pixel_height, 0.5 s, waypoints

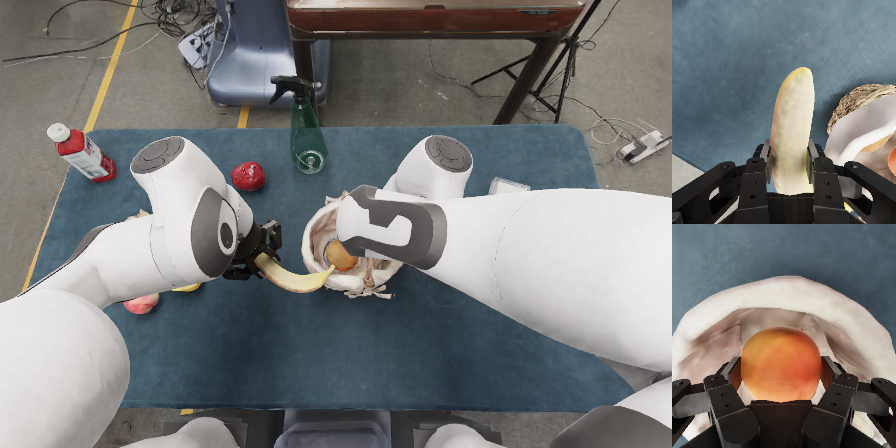R 60 748 292, -24 97 1, 27 8 -96, 67. L -153 685 211, 21 97 -13, 69 -6 72, 27. Camera 852, -3 92 39, 100 3 0

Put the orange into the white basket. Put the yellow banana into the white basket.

R370234085506500491465 L276278188500448502473
